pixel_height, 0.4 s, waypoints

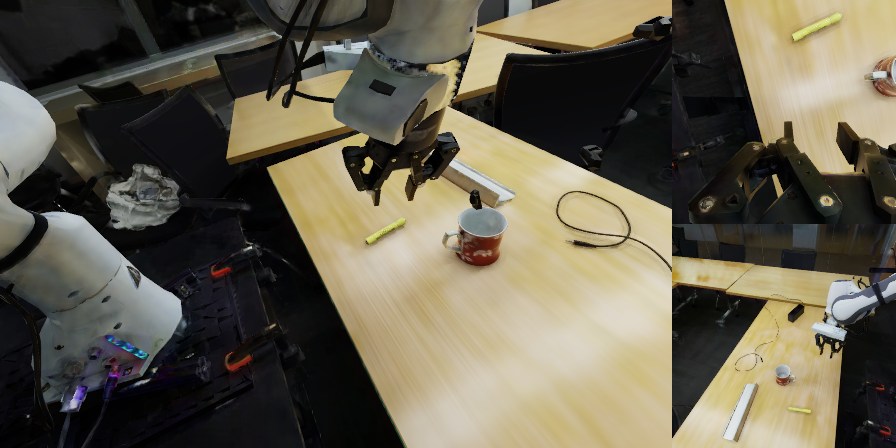R 34 276 354, -12 95 27, 99 9 13, 45. Camera 558, -12 67 74, 99 17 0

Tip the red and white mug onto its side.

R411202237507563495499
